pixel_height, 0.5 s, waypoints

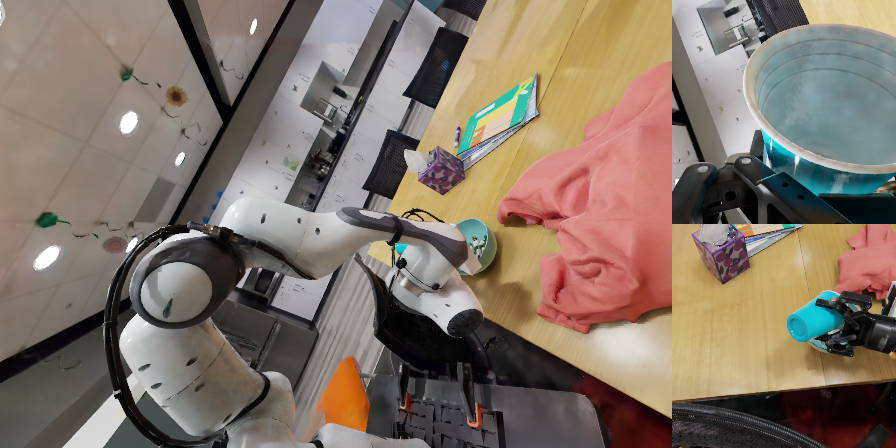R -235 406 664, -7 8 99, -41 91 -10, 80. Camera 568, -40 22 89, 48 88 0

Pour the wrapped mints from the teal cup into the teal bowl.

R408238171496484443501
